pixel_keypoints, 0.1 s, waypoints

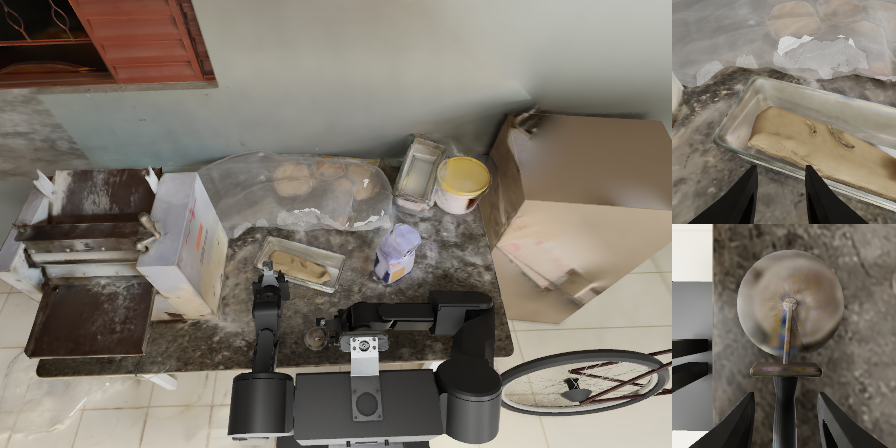R 3 343 1176, -41 53 74, -4 -82 57, 39. L -187 152 1178, -3 -47 88, 100 -4 1, 29. Camera 1227, -1 -55 -83

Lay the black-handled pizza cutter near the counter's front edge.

R520649530505673539505663520 L434612500449574500430574500
